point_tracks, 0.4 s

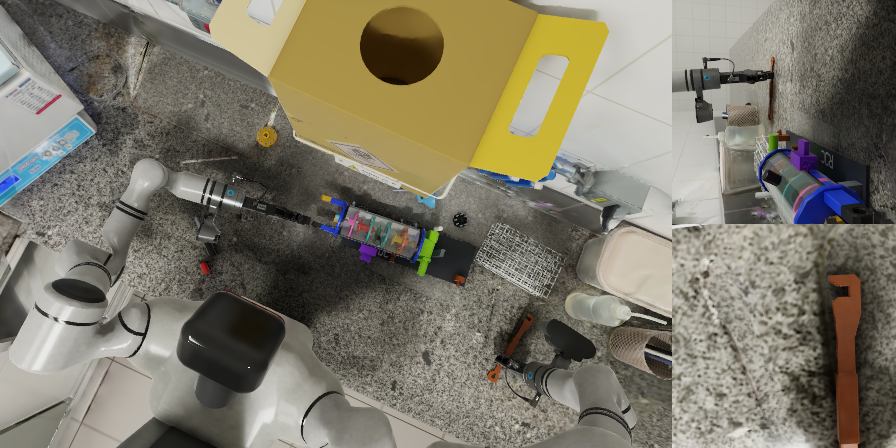R 393 329 891, -5 18 98, 82 56 -6, 12. L -76 -9 862, 92 28 27, -29 0 96, 33. Camera 933, 0 -11 -99
0: (530.7, 374.0, 0.773)
1: (496.9, 359.3, 0.892)
2: (508.3, 367.2, 0.890)
10: (251.1, 204.4, 0.830)
11: (300.3, 220.1, 0.888)
12: (305.0, 219.8, 0.837)

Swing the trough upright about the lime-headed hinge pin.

0: (535.6, 378.9, 0.742)
1: (504.2, 363.2, 0.861)
2: (511.7, 368.5, 0.860)
10: (251.1, 204.5, 0.829)
11: (300.3, 220.2, 0.888)
12: (305.1, 219.9, 0.837)
